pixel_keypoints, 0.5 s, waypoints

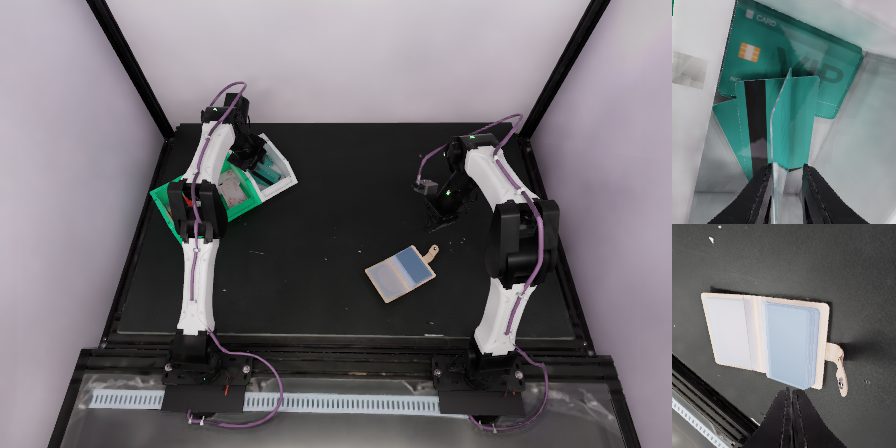R 225 10 963, -34 65 68, 81 -17 57, 0. L -223 -172 1141, 20 29 94, 54 -83 14, 15. Camera 956, -2 -51 -86

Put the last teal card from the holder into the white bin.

R618454500589507500595505500 L403379487426397489418416490
